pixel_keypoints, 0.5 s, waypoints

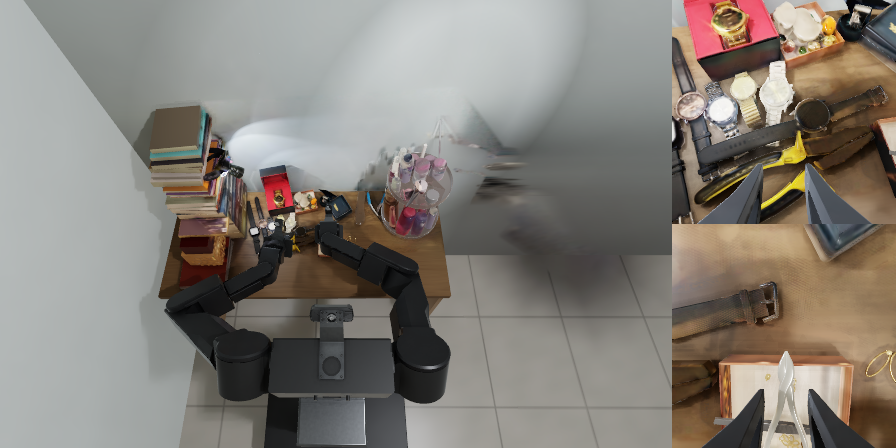R -25 55 1447, 1 22 98, 100 -2 0, 28. L -190 51 1379, 12 -32 94, 99 13 -8, 26. Camera 1335, -1 -48 -88

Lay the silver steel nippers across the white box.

R500506472493515475506514475 L440540500456522500441520500
